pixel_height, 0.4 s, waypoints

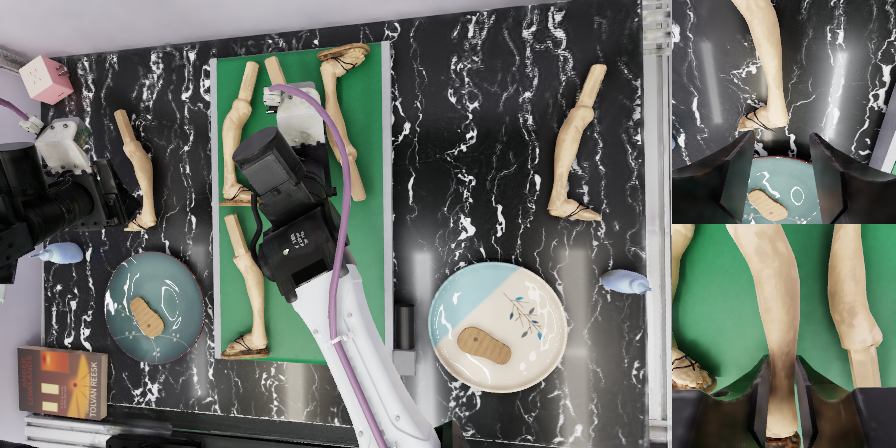R -174 603 81, -24 79 57, 97 21 12, 20. L -487 588 28, -9 92 37, 100 8 5, 47. Camera 705, -20 98 -1, 98 20 0

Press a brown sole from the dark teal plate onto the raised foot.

R304165105501500501480 L118199101498488493499
